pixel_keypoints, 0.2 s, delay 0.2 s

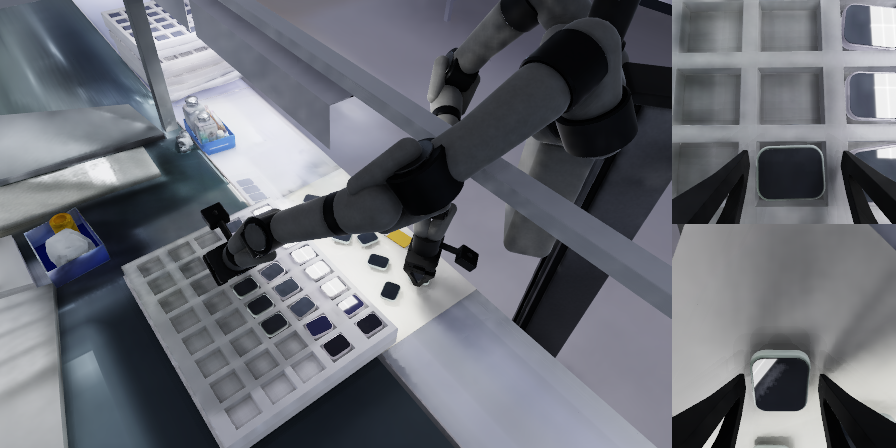R 189 112 1073, 0 70 71, -34 67 -66, 49. L -219 81 992, -35 23 91, 80 -44 41, 61. Camera 846, 0 -70 -71

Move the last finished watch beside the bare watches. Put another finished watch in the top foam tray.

R588502483585541487577577483 L412533479422535483383562482
